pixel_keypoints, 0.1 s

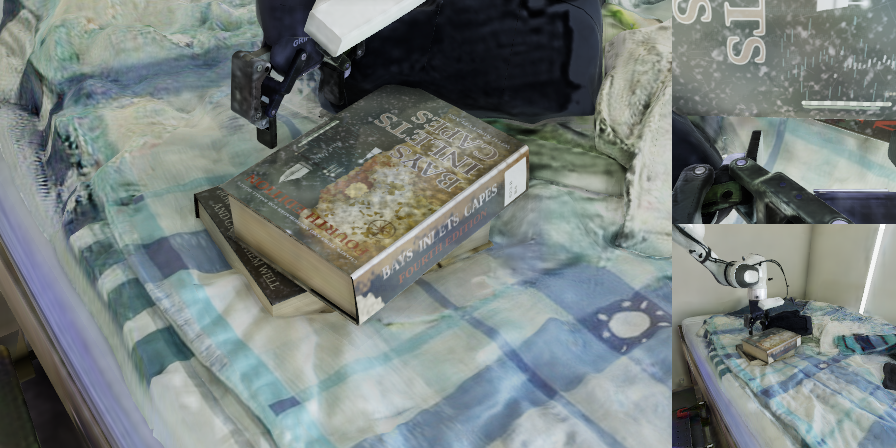R -33 -97 938, 0 74 68, -67 50 -55, 88. Camera 691, 0 -73 -68

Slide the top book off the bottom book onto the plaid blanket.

R468226511509348509432425511
